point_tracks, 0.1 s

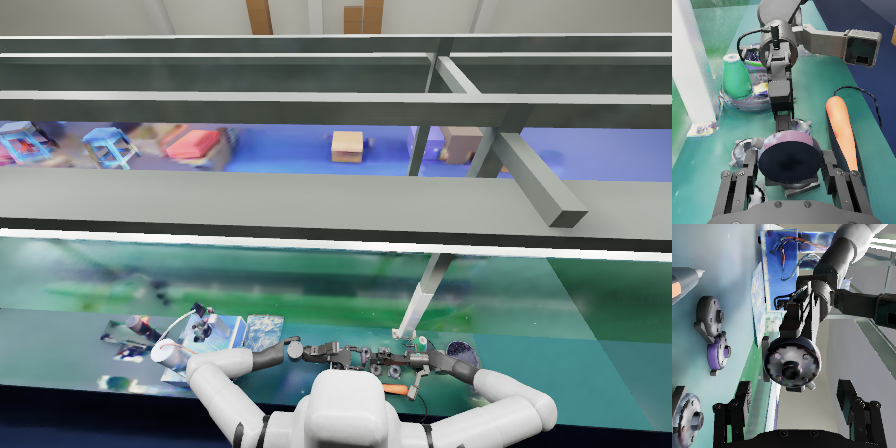R 146 531 998, -100 0 8, -5 -69 -72, 69. L 98 534 997, 98 16 9, -7 77 -63, 51. Camera 1203, -1 -69 -72
0: (404.1, 360.1, 0.989)
1: (372.6, 362.0, 1.031)
2: (373.7, 355.1, 0.966)
10: (330.9, 356.1, 0.987)
11: (360.9, 369.8, 0.975)
12: (361.0, 349.6, 1.020)

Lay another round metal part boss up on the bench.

0: (403.0, 360.3, 0.989)
1: (371.1, 361.9, 1.028)
2: (373.2, 354.9, 0.963)
10: (332.3, 355.2, 0.984)
11: (362.7, 362.2, 0.984)
12: (362.6, 353.4, 1.002)
